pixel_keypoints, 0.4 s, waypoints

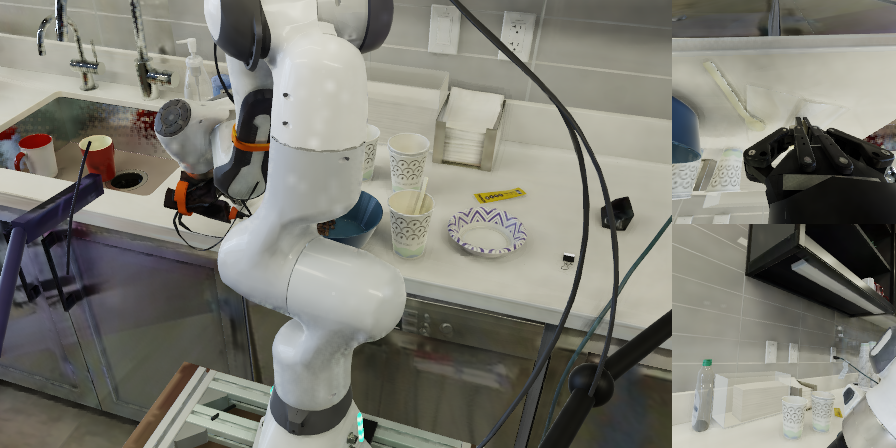R -208 -53 1375, 18 35 92, -94 -22 26, 9. Camera 790, -1 -81 -58

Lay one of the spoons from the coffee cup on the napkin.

R380431502404468503395464501
